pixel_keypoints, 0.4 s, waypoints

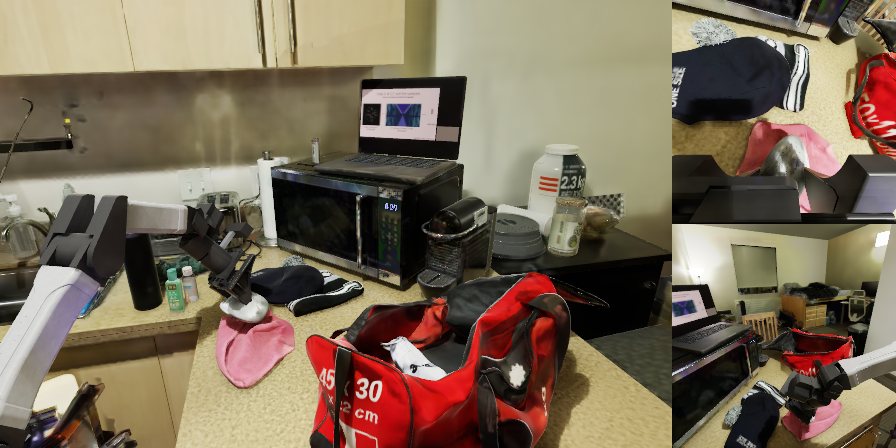R -224 184 958, 61 63 48, 65 -4 -76, 55. Camera 561, -4 -94 -34

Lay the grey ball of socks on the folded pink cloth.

R367567511403607496410609527
